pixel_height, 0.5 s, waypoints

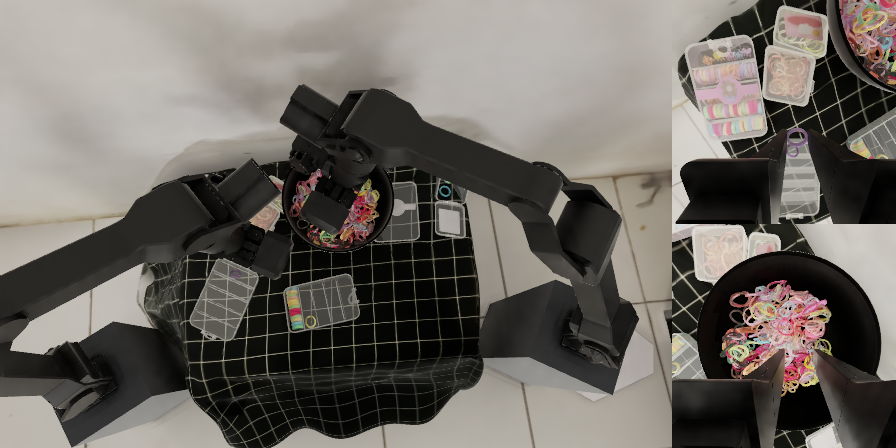R 7 738 270, -14 99 8, 47 0 89, 25. L -154 752 180, 6 99 15, 92 1 -38, 16. Camera 829, 0 96 27, 100 0 0

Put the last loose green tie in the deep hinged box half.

R328188083500496500499 L230250069499501500484
